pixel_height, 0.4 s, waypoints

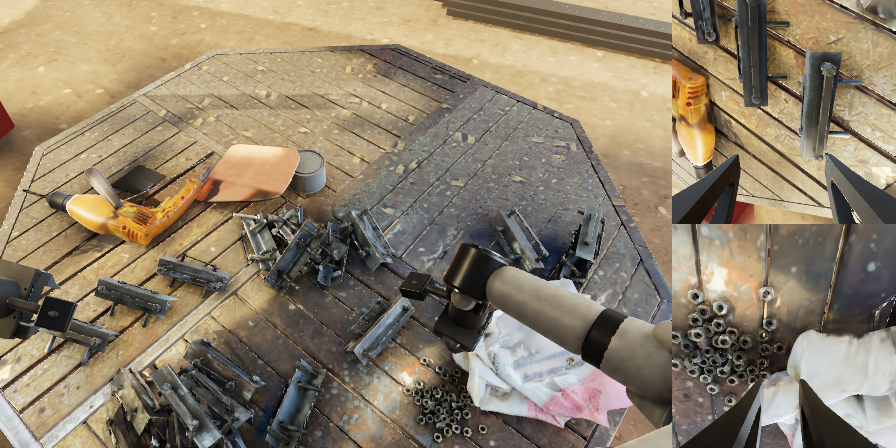R 201 785 402, 0 100 -2, 57 2 82, 22. L -453 707 428, 14 89 43, -26 45 -85, 53. Camera 879, 0 77 64, 100 0 0

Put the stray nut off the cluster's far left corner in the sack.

R429349052503486500501 L046304172500500500501
